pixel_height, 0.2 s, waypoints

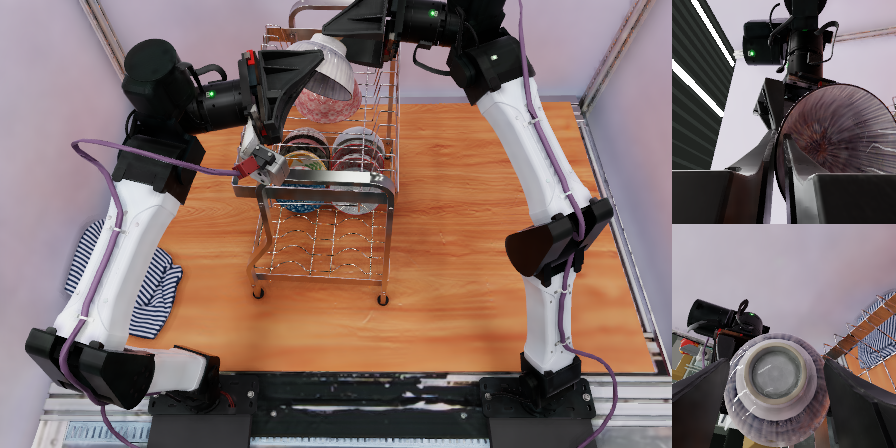R -16 448 562, -99 -6 13, 1 87 50, 74. L -39 429 490, 99 -7 15, 4 98 21, 7. Camera 962, -2 86 51, 100 3 0

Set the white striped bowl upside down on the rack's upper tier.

R334038514500500500500 L314064533500500500493
